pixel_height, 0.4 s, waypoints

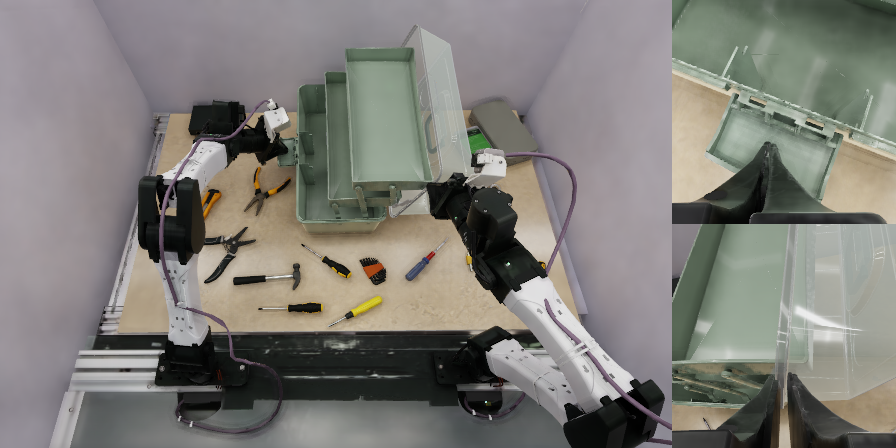R 203 687 469, -22 19 96, 93 33 14, 4. L -133 844 691, 79 45 42, 41 11 -90, 0. Camera 972, 0 88 48, 100 0 0

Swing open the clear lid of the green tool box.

R450188265491501532496 L284151121498499501501
